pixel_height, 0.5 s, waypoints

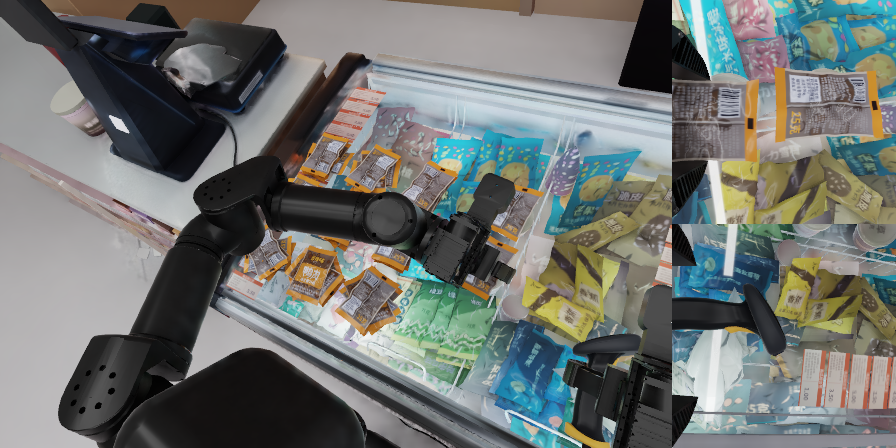R 182 705 110, 14 94 31, 91 0 -42, 94. L 42 800 347, 22 94 27, 78 0 -63, 67. Camera 820, -26 83 50, 96 30 0

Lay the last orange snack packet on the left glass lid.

R624384115500500500500 L486265011500499500492
